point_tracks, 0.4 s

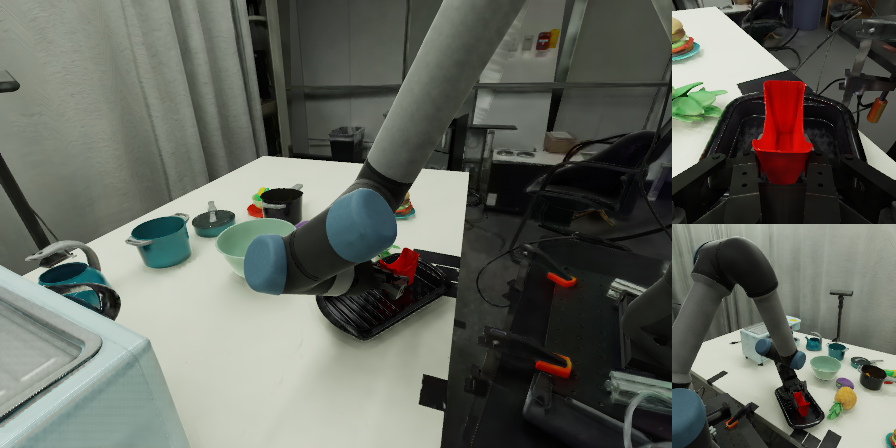R 109 100 618, 69 17 70, 63 34 -70, 29. Camera 421, -4 -89 -46
0: (352.0, 272.7, 0.534)
1: (384.2, 271.3, 0.635)
2: (403.6, 283.1, 0.601)

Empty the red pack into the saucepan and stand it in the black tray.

0: (351.7, 276.4, 0.538)
1: (388.5, 277.2, 0.630)
2: (398.5, 283.3, 0.613)
